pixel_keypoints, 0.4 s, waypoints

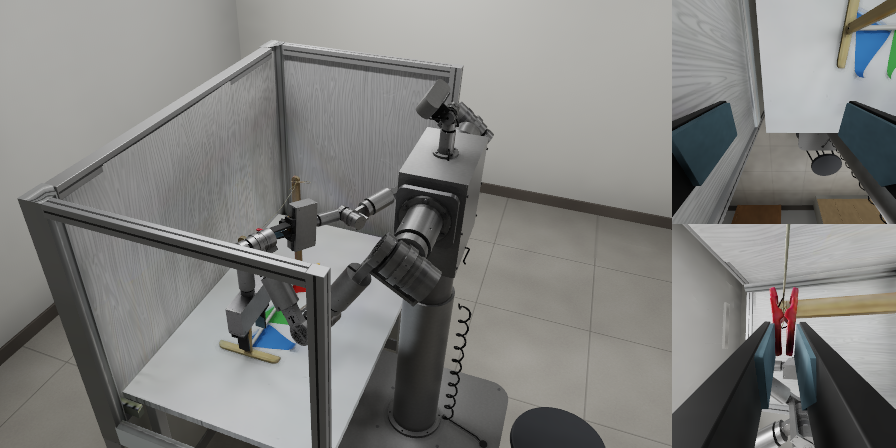R -189 28 1812, -76 23 -61, -6 91 41, 14. L -225 298 1596, 0 82 57, 37 -53 77, 82. Camera 1484, 0 -83 -56

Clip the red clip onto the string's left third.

R469500501438508501438519499 L414615500426646500408684500
